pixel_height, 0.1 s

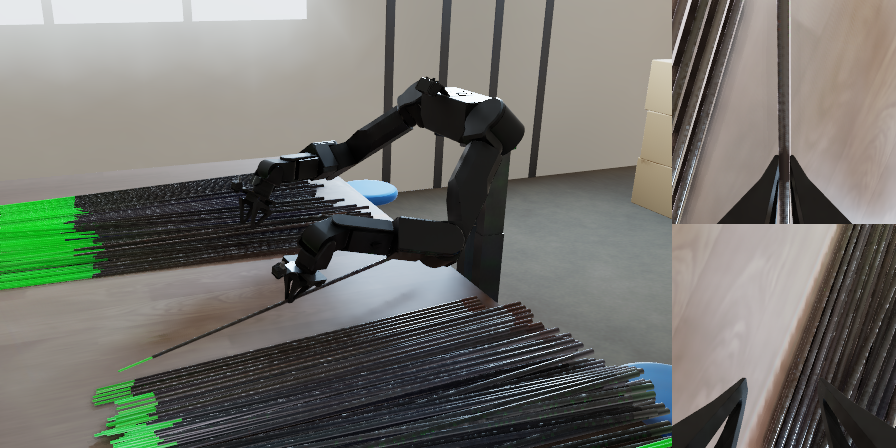R -263 683 1881, -39 86 -32, -63 0 77, 55. L -110 718 1448, -43 90 5, -66 -35 66, 8. Camera 805, 0 34 94, 100 0 0

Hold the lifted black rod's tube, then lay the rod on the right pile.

R256225130499488501501 L289293091507493507492
